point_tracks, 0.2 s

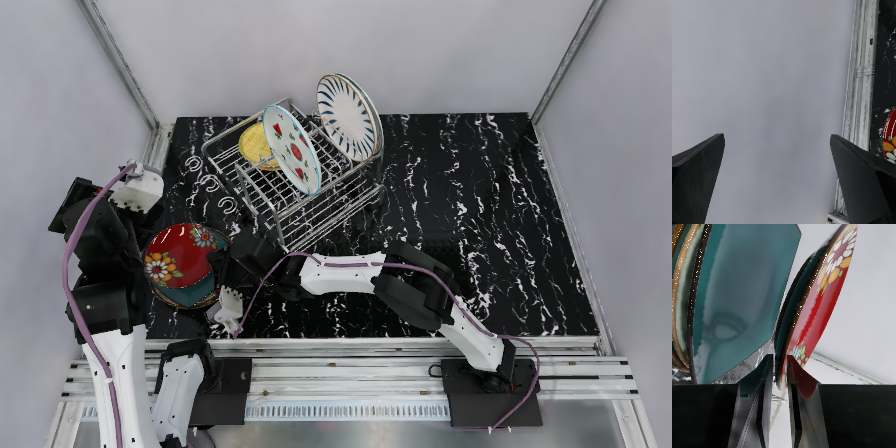R -273 82 930, -87 11 48, -48 -43 -77, 7. L -411 -21 716, -47 -60 65, 67 25 70, 86. Camera 963, -1 -50 -86
0: (255.7, 256.7, 0.873)
1: (218.0, 262.8, 0.941)
2: (209.4, 258.3, 0.920)
10: (103.8, 257.0, 0.637)
11: (128.0, 219.5, 0.753)
12: (61.4, 202.8, 0.678)

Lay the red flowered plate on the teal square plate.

0: (252.6, 256.7, 0.884)
1: (214.9, 262.4, 0.950)
2: (208.7, 259.0, 0.935)
10: (103.9, 257.1, 0.637)
11: (128.1, 219.6, 0.753)
12: (61.4, 203.0, 0.678)
